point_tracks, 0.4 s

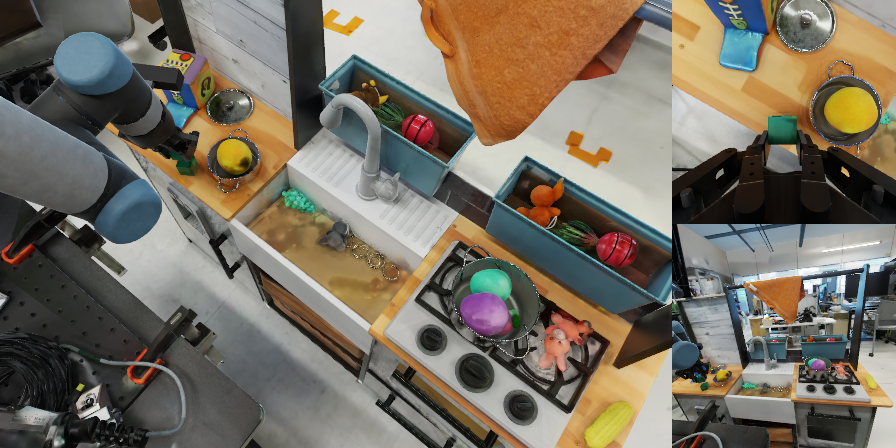R -287 -129 845, 2 22 97, 99 14 -5, 28. Camera 772, 0 -46 -89
0: (147.6, 122.6, 0.728)
1: (162.2, 149.9, 0.847)
2: (188.3, 153.4, 0.844)

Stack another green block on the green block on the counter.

0: (151.7, 127.4, 0.743)
1: (172.9, 154.7, 0.861)
2: (183.6, 156.1, 0.860)
